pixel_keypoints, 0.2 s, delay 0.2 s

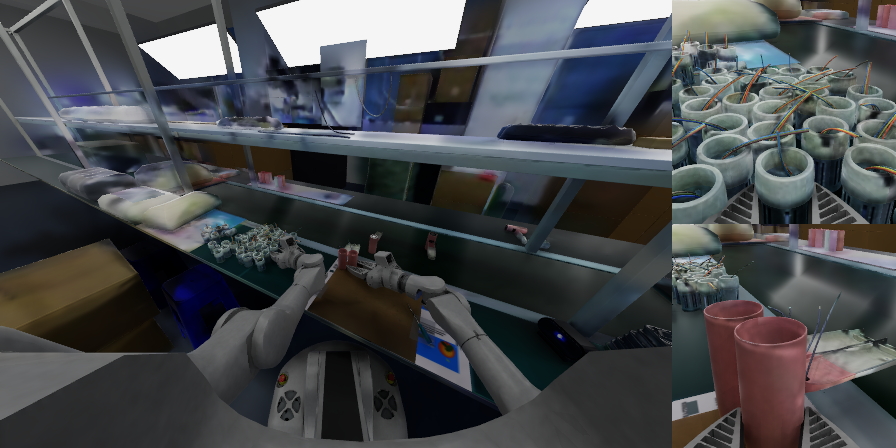R 74 179 810, -62 -6 78, 75 -32 58, 37. L -289 131 896, -65 -5 75, 72 -34 60, 31. Base. Camera 584, 1 -87 -50

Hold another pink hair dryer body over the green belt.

R542566485517556500520554474 L453545468444537461440539481 B500500500
